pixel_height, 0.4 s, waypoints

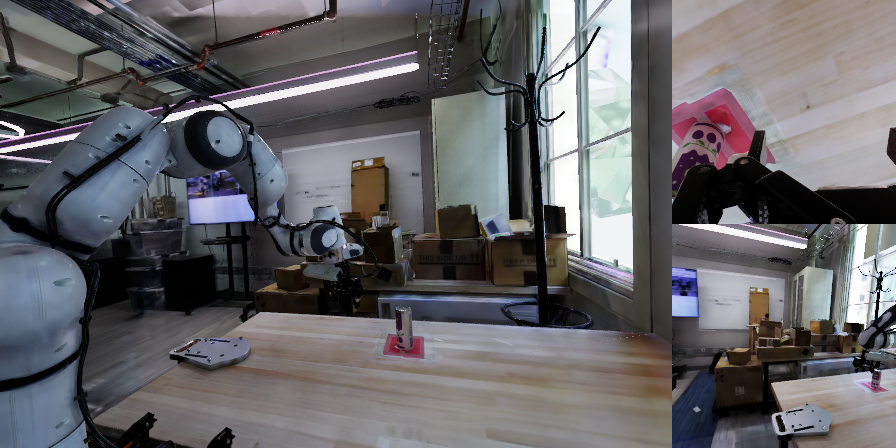R 16 317 934, 15 97 18, -77 0 64, 87. Camera 470, 0 4 100, 100 6 0

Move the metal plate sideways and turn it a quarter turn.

R299310145493491501500
